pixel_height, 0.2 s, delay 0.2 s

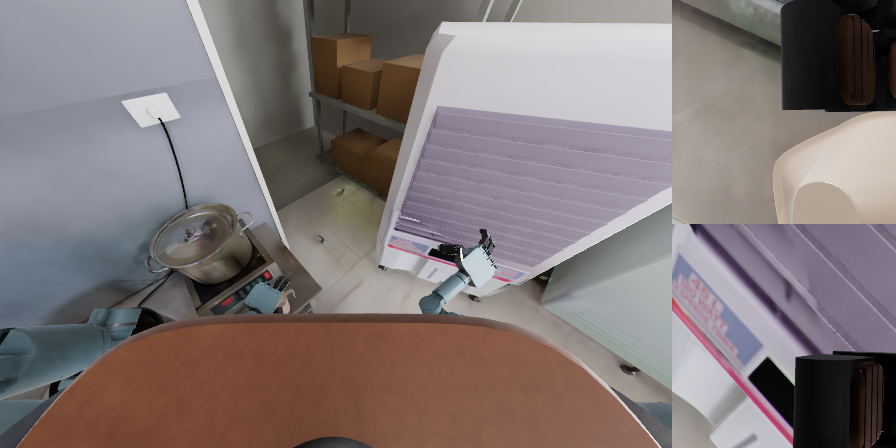R 457 620 398, -20 71 68, -97 -7 -22, 145, tips -79 -43 124, -125 -204 92, -101 -217 86, -14 -81 62, 5 -92 53. L -276 821 249, -33 93 -17, -11 14 98, 147, tips -81 47 121, -118 210 87, -93 223 82, -12 82 61, 8 92 53. Base. Camera 929, -1 77 64, 100 1 0

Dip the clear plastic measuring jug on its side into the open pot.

R456248310500500500501i500500500m500500500 L273305109500500500457t504513495i519464524m518464526r500500500l500500500 B500500500
